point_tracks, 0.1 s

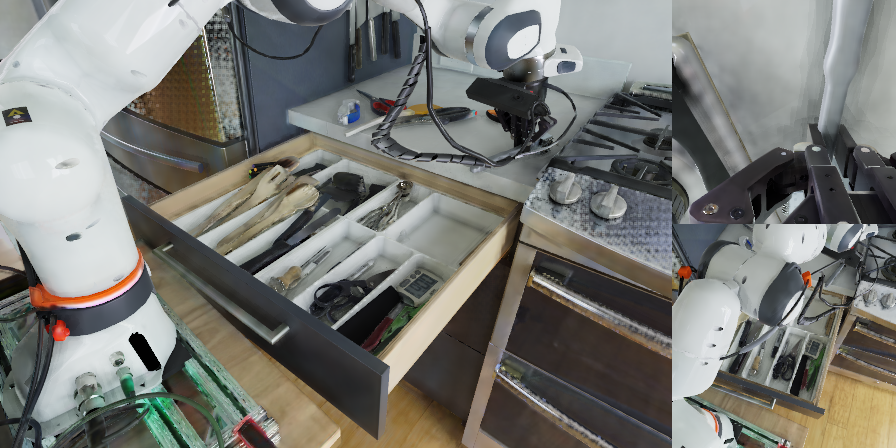R 401 -167 911, 24 71 67, -54 -48 70, 14. Camera 412, -2 -82 -57
0: (525.6, 95.9, 0.831)
1: (528.9, 149.4, 0.899)
2: (515.5, 143.8, 0.923)

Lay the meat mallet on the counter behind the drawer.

0: (525.6, 95.9, 0.831)
1: (526.7, 148.5, 0.902)
2: (517.4, 144.7, 0.919)
